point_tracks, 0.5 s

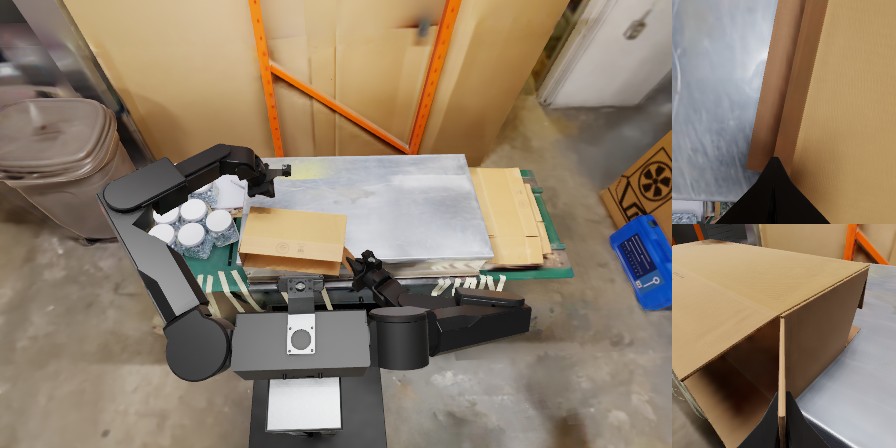R 41 110 1123, -63 -49 60, 77 -49 40, 2. L -200 -89 1136, 30 47 83, 11 85 -52, 0. Camera 1254, 2 -52 -86
0: (376.8, 282.8, 1.051)
1: (346.7, 261.8, 1.119)
2: (352.1, 258.0, 1.128)
10: (252.7, 172.6, 1.036)
11: (271.5, 197.9, 1.131)
12: (271.4, 192.7, 1.141)

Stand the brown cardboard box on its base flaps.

0: (380.2, 257.7, 1.009)
1: (348.0, 244.3, 1.087)
2: (353.0, 241.9, 1.098)
10: (231.0, 160.3, 1.017)
11: (252.1, 188.5, 1.110)
12: (250.3, 178.1, 1.130)
